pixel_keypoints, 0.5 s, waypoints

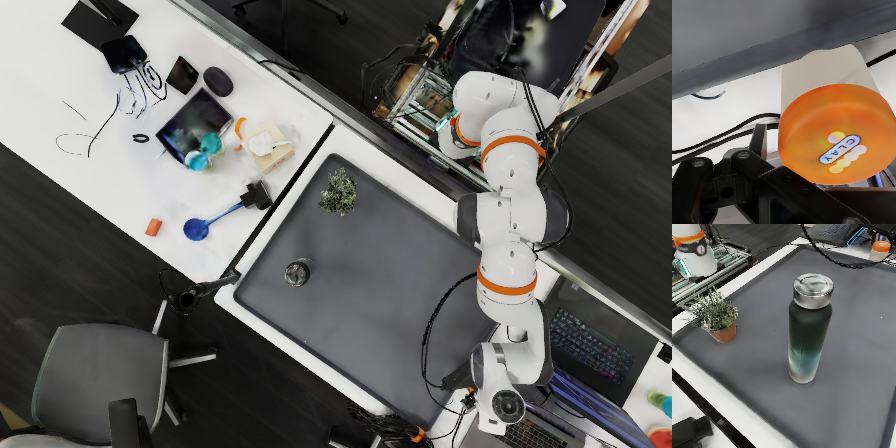R 458 525 1073, 20 33 92, 82 -58 3, 88. Camera 1169, 0 -6 -100

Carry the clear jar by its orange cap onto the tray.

R650752500633754500652735499
